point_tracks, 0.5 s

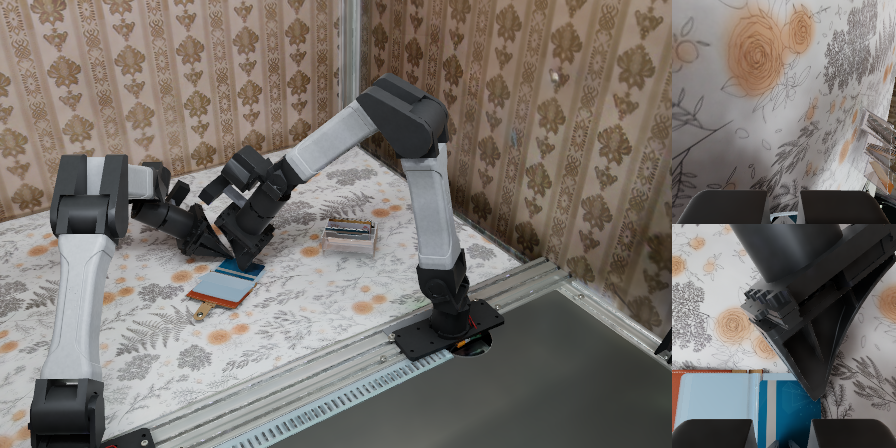R -177 79 1222, -55 58 60, 36 -48 80, 7. L -216 62 1260, 74 40 54, 59 -77 -25, 0. Camera 762, 0 -84 -55
0: (275.5, 229.0, 1.151)
1: (241.5, 268.6, 1.211)
2: (248.2, 261.1, 1.233)
10: (174.9, 231.9, 1.195)
11: (230.5, 251.4, 1.258)
12: (225.1, 259.0, 1.263)

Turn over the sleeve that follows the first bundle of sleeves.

0: (272.0, 220.9, 1.144)
1: (235.8, 257.6, 1.206)
2: (240.8, 252.2, 1.223)
10: (176.0, 232.6, 1.197)
11: (230.9, 253.6, 1.259)
12: (225.2, 261.0, 1.264)
